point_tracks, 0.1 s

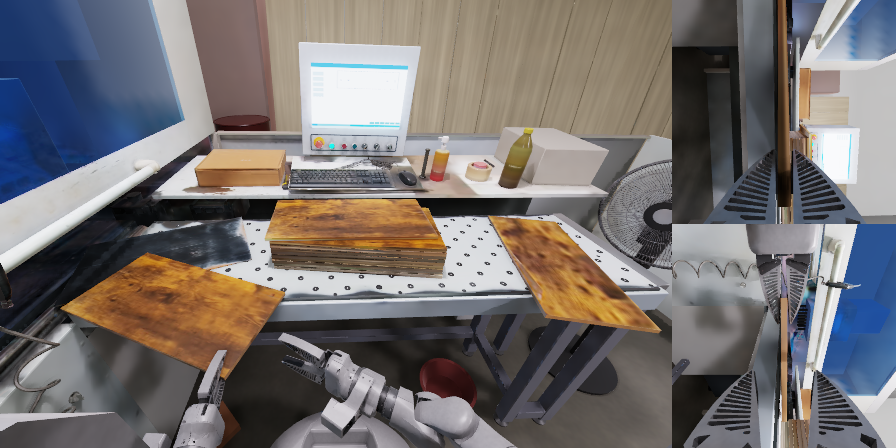R -119 305 656, -89 -24 39, 1 -85 -52, 75. L -267 318 635, -5 -53 84, 0 -84 -53, 19. Base. Camera 615, 0 -85 -52
0: (330.7, 372.9, 0.609)
1: (288.7, 361.8, 0.681)
2: (285.2, 337.7, 0.631)
10: (203.5, 417.8, 0.534)
11: (220.2, 354.7, 0.625)
12: (223.8, 364.2, 0.645)
base: (0.000, 0.000, 0.000)

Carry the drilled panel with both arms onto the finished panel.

0: (330.7, 372.8, 0.609)
1: (288.7, 361.7, 0.680)
2: (285.2, 337.6, 0.631)
10: (204.1, 418.1, 0.533)
11: (221.7, 357.3, 0.629)
12: (223.6, 362.2, 0.640)
